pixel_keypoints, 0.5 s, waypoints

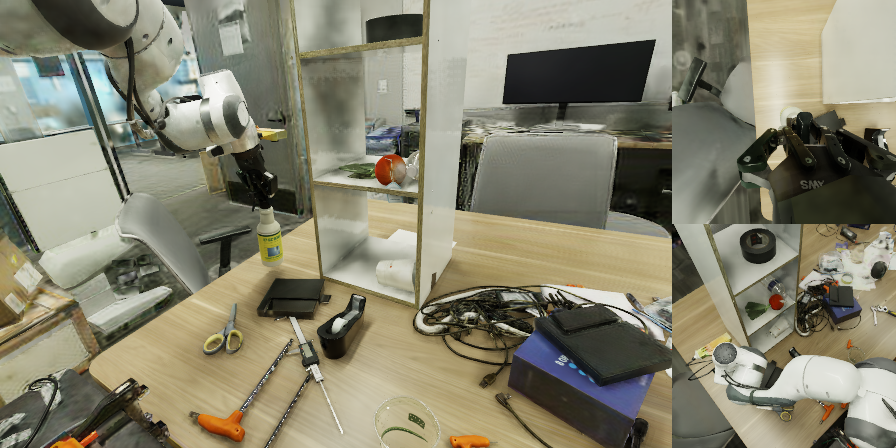R -200 -71 941, 19 75 64, 82 24 -52, 31. Camera 563, -7 -91 -41

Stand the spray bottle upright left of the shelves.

R421425528434477512440478530
